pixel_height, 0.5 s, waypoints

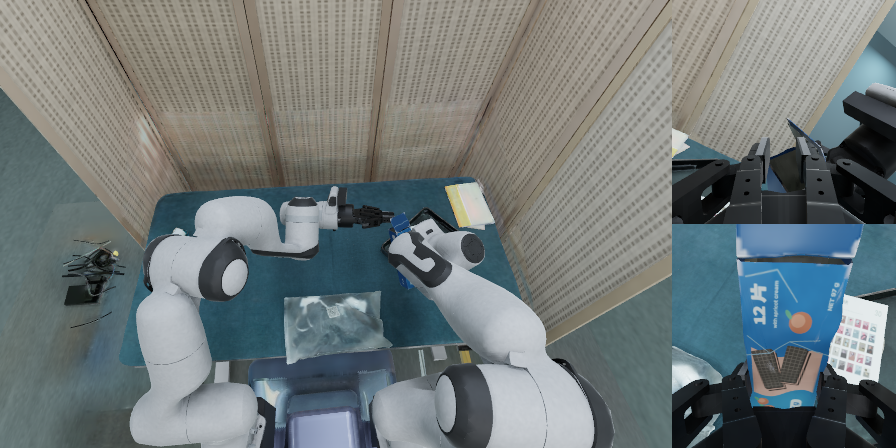R 229 974 523, -26 87 42, 86 1 52, 48. L 166 895 611, 100 -4 -7, -8 -53 -85, 24. Camera 1192, 0 84 55, 100 0 0

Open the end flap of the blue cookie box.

R408253221501501500499 L394219331501500502499
